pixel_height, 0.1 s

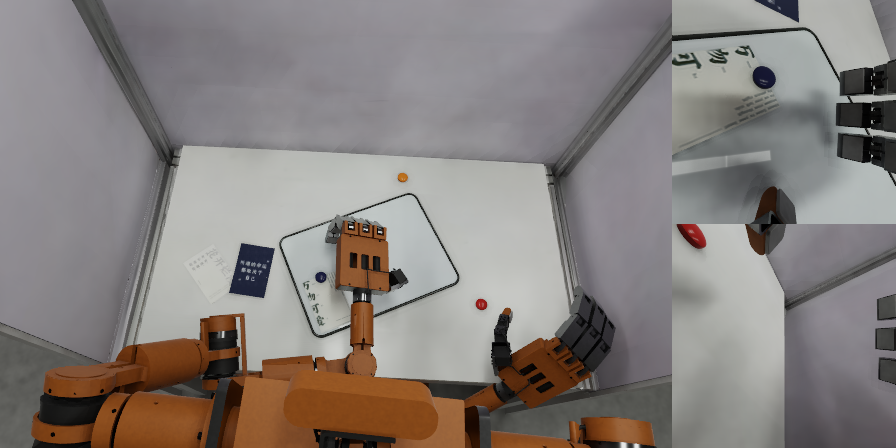R 489 1120 285, 8 63 77, -100 1 10, 114, tips -129 -30 147, -226 -162 111, -204 -195 108, -176 -221 95. L 95 1168 423, -15 98 -11, -70 -3 71, 75, tips -132 52 135, -168 138 127, -144 166 127, -117 190 116. Camera 1214, 2 91 42, 100 -2 0

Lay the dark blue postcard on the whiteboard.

R531317094500500500500t500500500i501500501m500500500r500500500 L332265054502470499499t500500500i500500500
